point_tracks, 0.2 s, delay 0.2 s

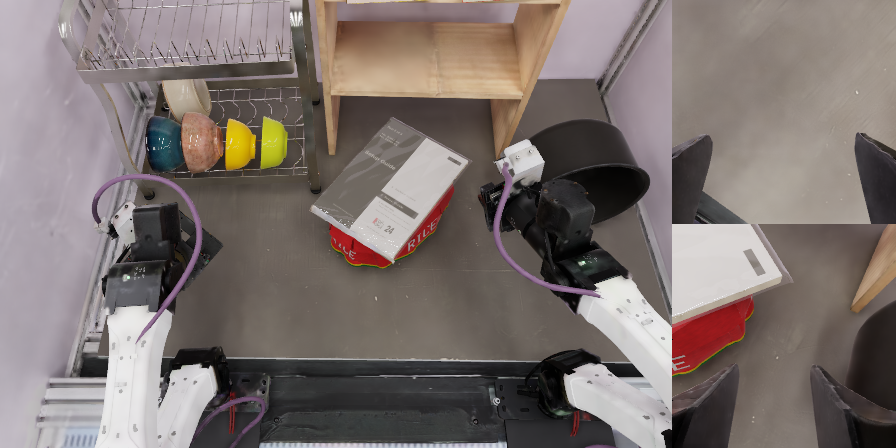R 281 -59 883, -29 -63 72, 90 -43 -1, 45. L -257 71 872, -24 -11 96, 66 -75 8, 85. Camera 950, -4 -48 -88
0: (533.3, 233.9, 0.796)
1: (477.7, 198.6, 0.883)
2: (511.0, 182.6, 0.882)
10: (186.2, 279.0, 0.756)
11: (209.7, 241.7, 0.876)
12: (169.1, 286.9, 0.868)

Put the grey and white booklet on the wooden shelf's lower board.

0: (532.3, 216.6, 0.833)
1: (475.7, 183.0, 0.912)
2: (502.5, 157.4, 0.888)
